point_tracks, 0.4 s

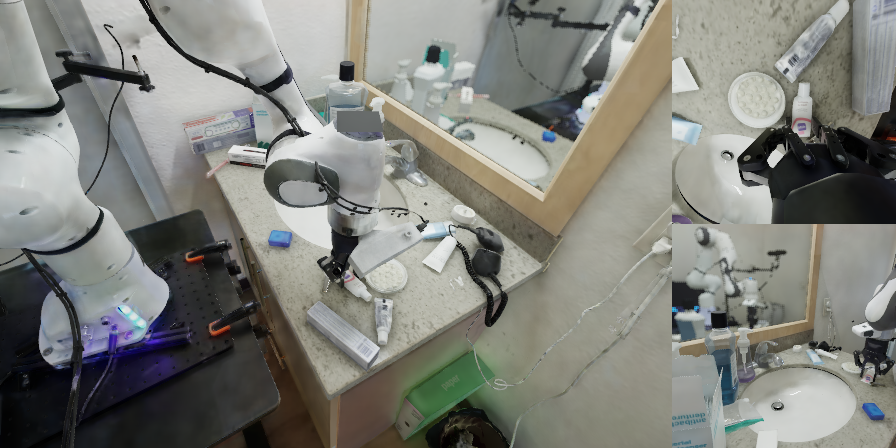R 27 112 686, 0 72 70, -81 40 -42, 41. Camera 572, 2 -71 -70
0: (350.7, 237.8, 0.603)
1: (360.0, 270.2, 0.699)
2: (336.8, 284.0, 0.674)

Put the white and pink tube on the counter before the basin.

0: (350.8, 237.5, 0.603)
1: (352.1, 274.2, 0.691)
2: (344.1, 278.9, 0.682)
